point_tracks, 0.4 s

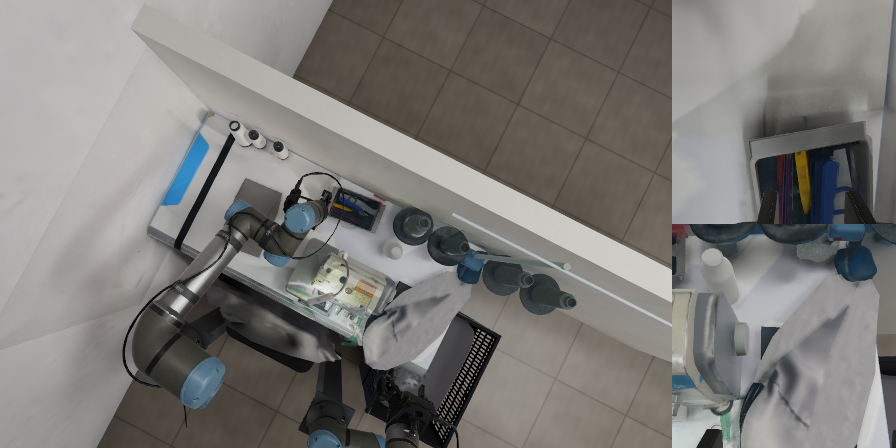R 192 420 1024, 23 -38 90, 88 47 -3, 88. L -39 -58 1293, 19 -16 97, 42 -88 -23, 38. Camera 1615, 0 -4 -100
0: (403.3, 415.0, 0.916)
1: (388.9, 368.8, 1.025)
2: (423.9, 387.8, 1.022)
10: (316.5, 211.6, 1.177)
11: (328.3, 199.6, 1.287)
12: (321.3, 214.6, 1.300)

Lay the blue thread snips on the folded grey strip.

10: (350.1, 212.9, 1.234)
11: (359.7, 203.9, 1.346)
12: (352.5, 218.4, 1.356)
